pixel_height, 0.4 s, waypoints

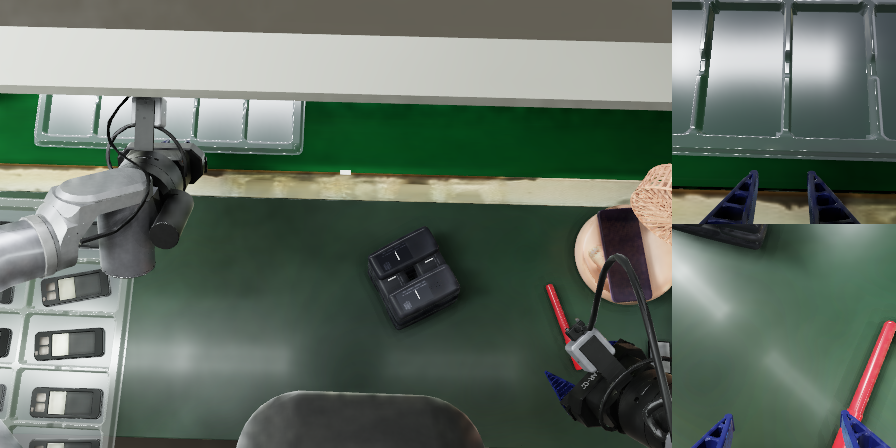R 323 994 36, -37 85 39, 73 0 69, 57. L -248 1015 369, 1 74 67, 100 0 -2, 29. Camera 1125, 0 97 23, 100 0 0

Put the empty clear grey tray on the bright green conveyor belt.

R564360131500500500499 L179145114500501500501
